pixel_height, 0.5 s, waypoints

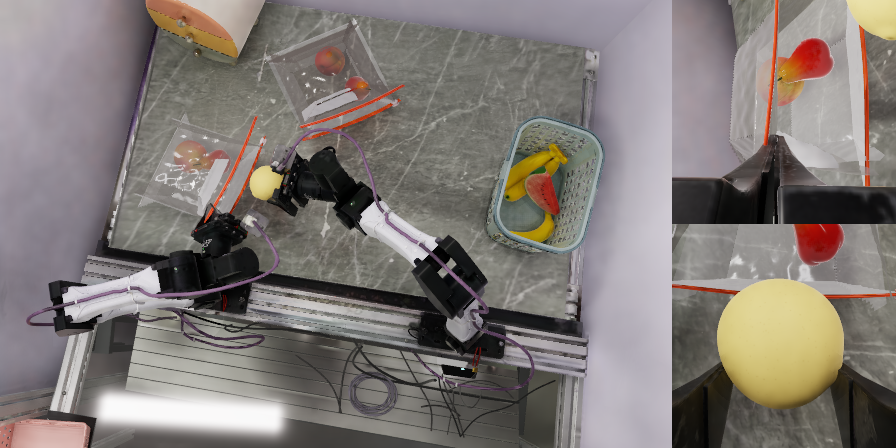R -130 1238 334, -89 40 24, 29 9 95, 67. L -258 1191 272, 3 36 93, 63 72 -29, 2. Camera 1371, 0 98 20, 100 0 0

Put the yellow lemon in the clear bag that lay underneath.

R246181115500499500493 L213208181500500500499
